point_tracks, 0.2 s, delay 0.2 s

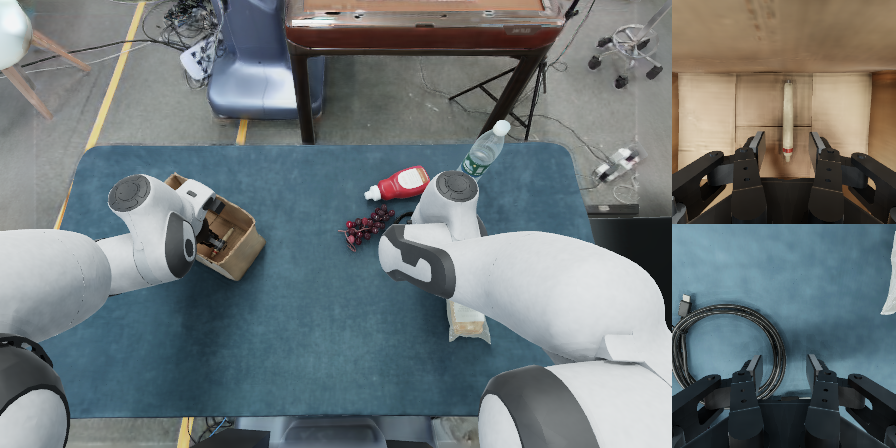R 201 61 898, 0 38 92, -2 92 -38, 40. L -302 41 876, 7 28 96, 87 46 -20, 40. Camera 883, 0 -39 -92
0: (427.3, 231.0, 0.787)
1: (415.2, 237.2, 0.909)
2: (416.9, 260.0, 0.886)
10: (190.2, 227.6, 0.761)
11: (222.6, 246.4, 0.870)
12: (203.1, 235.0, 0.881)

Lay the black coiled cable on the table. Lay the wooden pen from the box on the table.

0: (425.5, 231.4, 0.803)
1: (414.0, 237.4, 0.925)
2: (415.5, 259.8, 0.902)
10: (198.6, 229.6, 0.792)
11: (229.0, 247.2, 0.901)
12: (209.7, 236.4, 0.913)
